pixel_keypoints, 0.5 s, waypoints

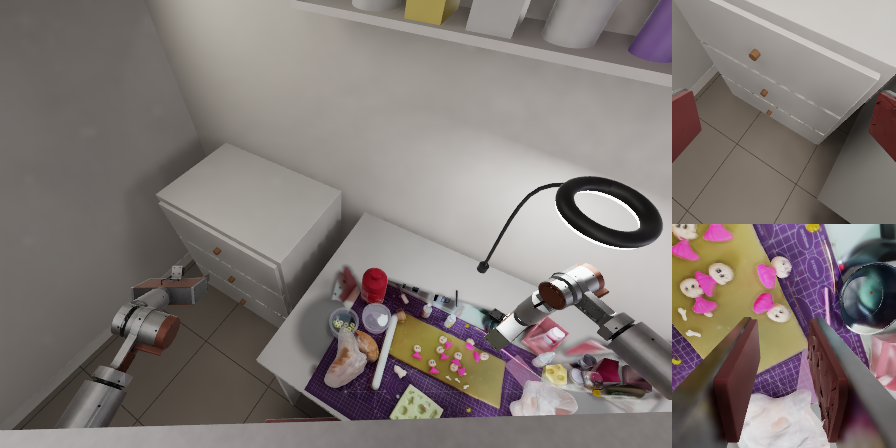R 455 315 903, 1 57 82, 82 -48 32, 23. L -424 158 935, -1 -11 99, 100 -1 1, 84. Base. Camera 1053, -1 -64 -77

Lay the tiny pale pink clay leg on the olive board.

R630717517615741510621726511 L336600500374580500338581500 B500500500
